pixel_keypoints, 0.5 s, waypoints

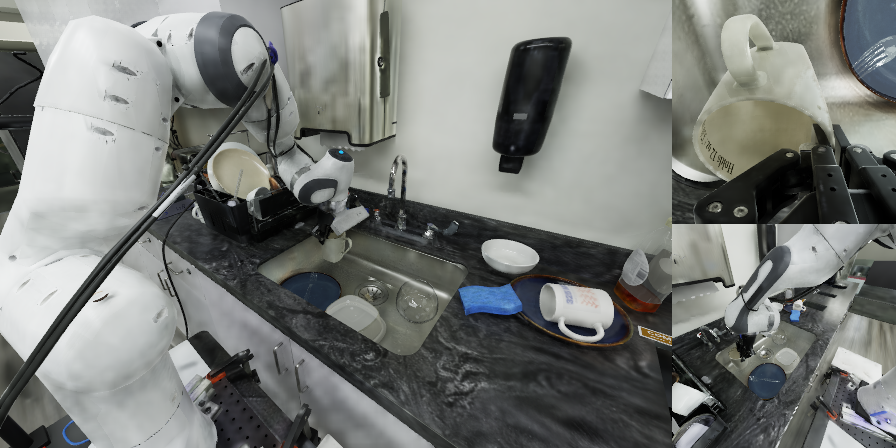R -45 56 962, -17 69 70, -71 41 -57, 8. Camera 489, -5 -89 -45

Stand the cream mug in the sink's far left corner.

R496504550493535544489539551
